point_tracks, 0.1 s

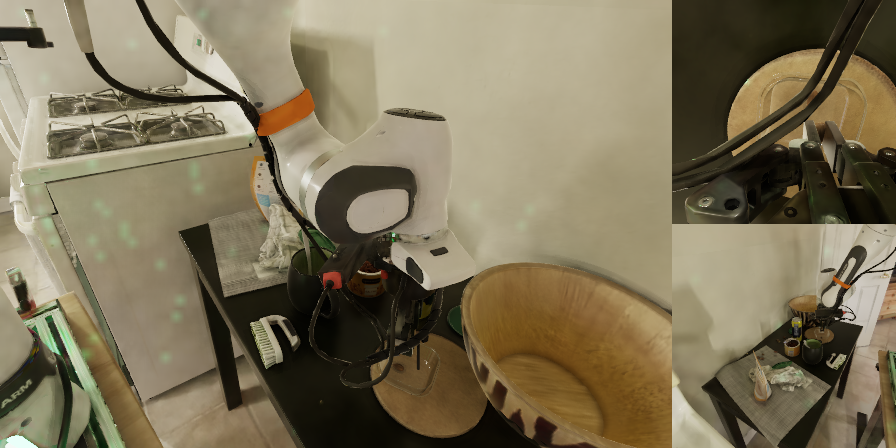R 108 185 541, 6 88 47, 40 -45 80, 12. Camera 512, 4 -85 -53
0: (409.4, 281.3, 0.485)
1: (404.2, 352.0, 0.529)
2: (409.2, 337.1, 0.554)

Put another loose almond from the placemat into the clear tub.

0: (408.7, 291.9, 0.494)
1: (405.7, 357.0, 0.543)
2: (409.5, 347.5, 0.559)
